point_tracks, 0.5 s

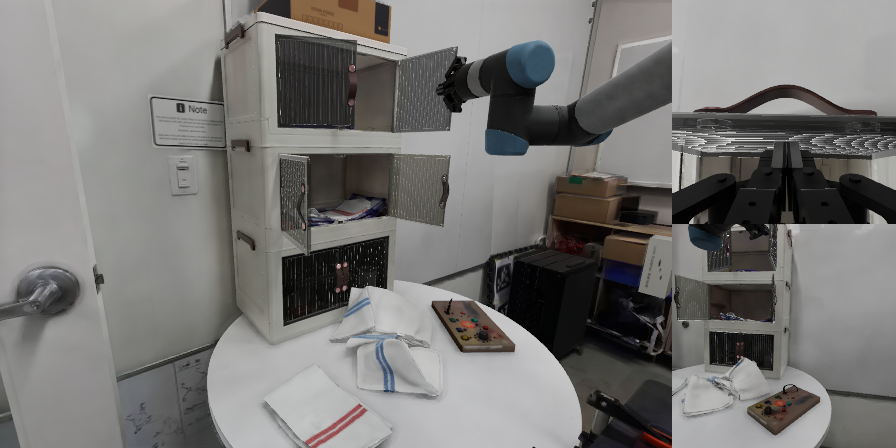R 273 -344 831, -23 -23 94, -1 97 24, 1. Camera 538, 1 -97 -23
0: (472.1, 81.2, 0.718)
1: (443.1, 85.3, 0.829)
2: (442.4, 94.1, 0.834)

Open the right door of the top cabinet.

0: (474.2, 81.5, 0.723)
1: (445.0, 85.9, 0.834)
2: (444.3, 94.2, 0.839)
